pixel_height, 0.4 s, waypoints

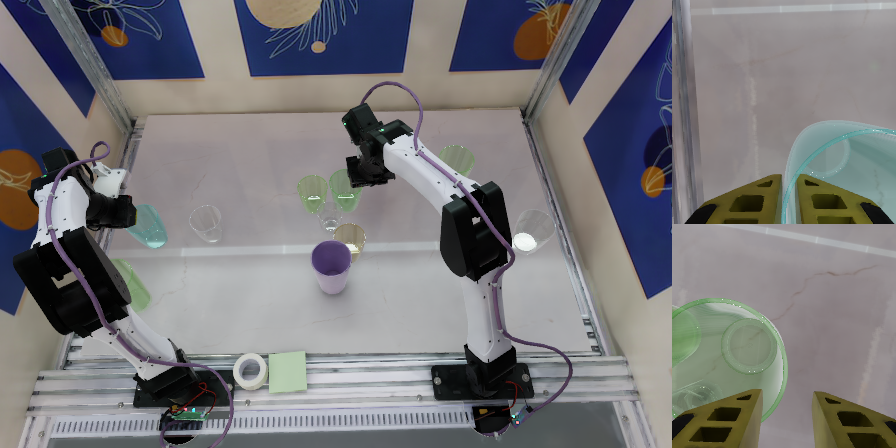R 56 836 623, -9 93 35, 98 2 19, 25. L -483 832 515, 4 94 35, 100 -4 -1, 5. Camera 948, -1 86 51, 100 2 0

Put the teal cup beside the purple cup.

R445189157502516501500 L178237151502529500495
